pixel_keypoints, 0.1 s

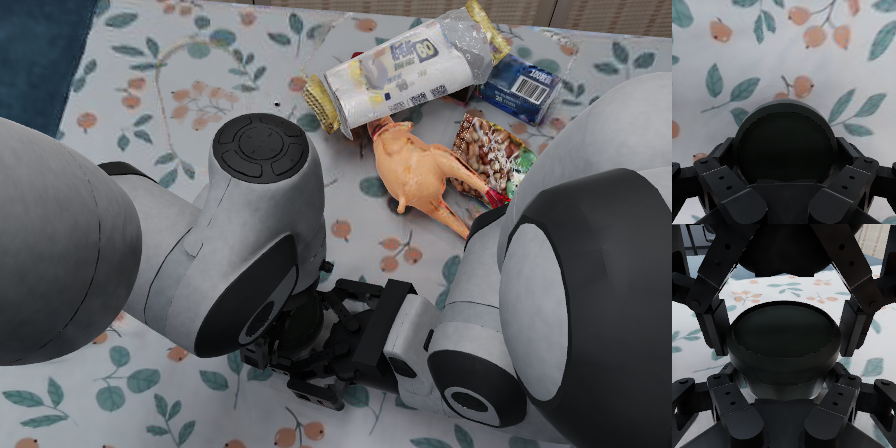R -49 115 911, -84 -14 52, 40 -81 43, 69. L -52 100 886, 0 48 88, 40 -81 43, 85. Camera 886, 0 -47 -88

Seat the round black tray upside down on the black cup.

R550694503445692512467628496 L429559500460567501416698499
